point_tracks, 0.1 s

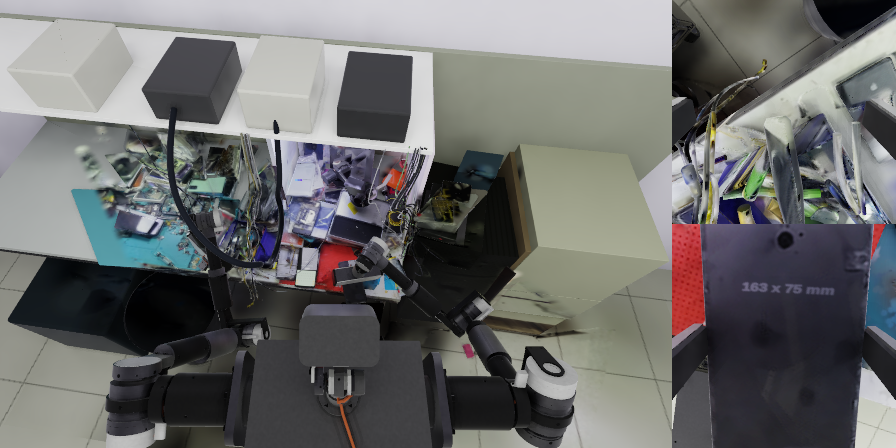R 57 198 1283, -7 30 95, 98 -14 12, 72. L -413 157 1282, -1 55 83, -74 -56 37, 82. Camera 1244, 0 -53 -84
0: (356.4, 274.4, 1.169)
1: (339.4, 281.9, 1.278)
2: (364.8, 277.8, 1.289)
10: (209.9, 251.8, 1.182)
11: (210.7, 259.8, 1.301)
12: (228.6, 277.2, 1.264)

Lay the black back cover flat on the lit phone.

0: (355.4, 273.8, 1.172)
1: (340.0, 281.2, 1.281)
2: (362.3, 277.9, 1.291)
10: (210.5, 252.4, 1.183)
11: (211.3, 260.3, 1.302)
12: (229.2, 277.8, 1.265)
